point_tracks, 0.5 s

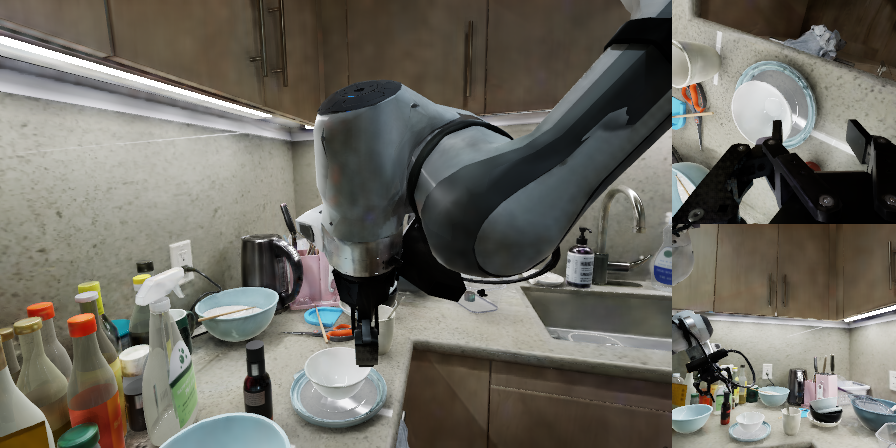R 42 170 472, 6 81 58, -2 58 -81, 60. Camera 585, -4 -99 -16
0: (363.6, 282.1, 0.403)
1: (363.6, 318.4, 0.505)
2: (366.4, 366.9, 0.439)

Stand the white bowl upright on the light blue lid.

0: (371.5, 287.1, 0.394)
1: (369.8, 322.2, 0.497)
2: (372.9, 372.3, 0.432)
